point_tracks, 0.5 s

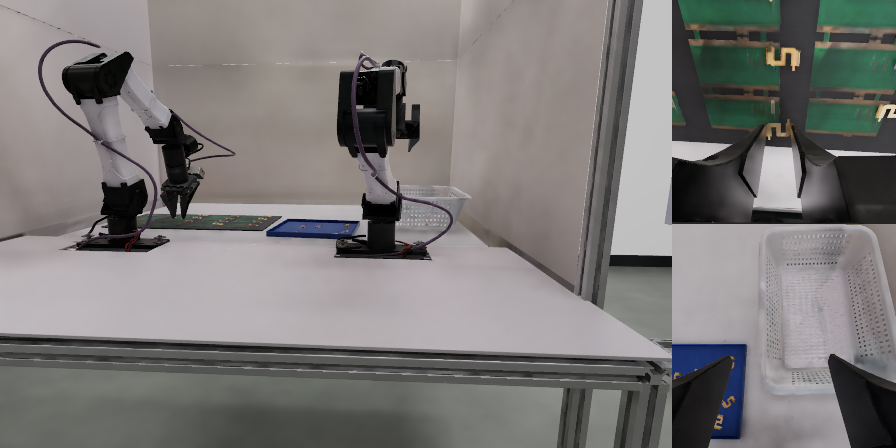R 149 -214 1093, 14 26 96, 99 3 -15, 94. L -463 -33 1185, -3 85 53, 100 7 -5, 27. Camera 226, 0 -98 -18
0: (390.1, 123.6, 0.979)
1: (369.5, 145.6, 1.102)
2: (411.8, 145.7, 1.085)
10: (171.7, 176.0, 1.122)
11: (187.1, 213.5, 1.184)
12: (171.7, 212.5, 1.187)

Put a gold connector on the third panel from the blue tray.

0: (390.1, 123.6, 0.979)
1: (369.6, 145.5, 1.102)
2: (411.8, 145.6, 1.085)
10: (171.8, 175.8, 1.130)
11: (188.8, 211.8, 1.196)
12: (175.9, 211.5, 1.199)
